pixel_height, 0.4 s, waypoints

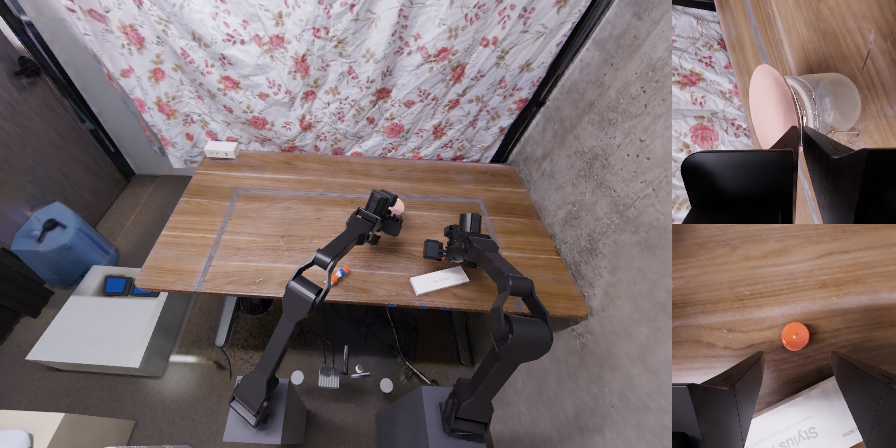R 393 793 497, 8 87 48, 99 0 -16, 49. L 192 752 637, 45 55 70, -30 83 -47, 2. Camera 856, 2 79 62, 100 -3 0

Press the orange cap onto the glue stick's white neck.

R443255029499500500501 L384215106500499500513
